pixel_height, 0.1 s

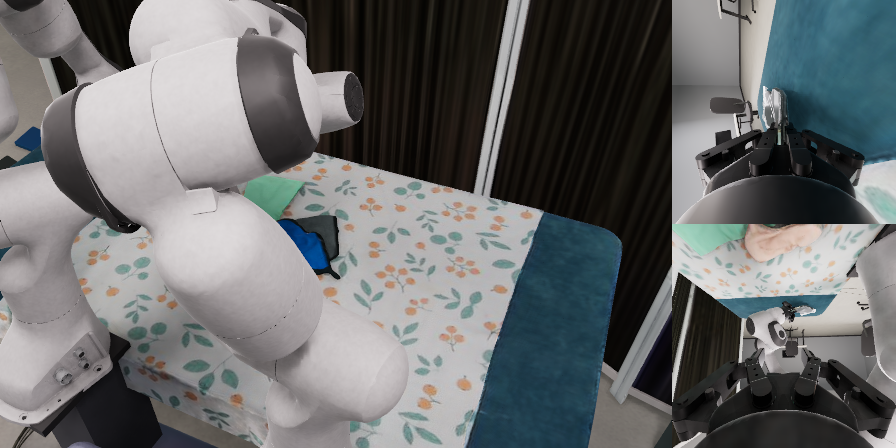R -239 613 935, -80 42 43, -48 -1 -88, 59. L -627 889 1062, -83 51 -24, 49 86 13, 7. Camera 938, 0 67 74, 100 1 0

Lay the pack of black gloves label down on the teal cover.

R201126325500500500501 L052204042501499500493
